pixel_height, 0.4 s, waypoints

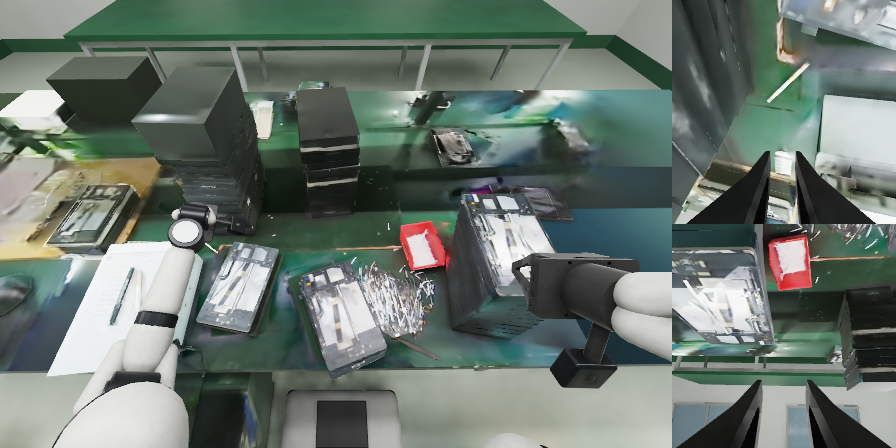R 268 339 163, 3 77 64, -100 2 3, 27. L -383 626 418, -36 91 21, 0 22 -97, 16. Camera 751, -1 81 58, 100 1 0

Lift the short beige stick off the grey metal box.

R529269412500500500501 L211243054481541503501
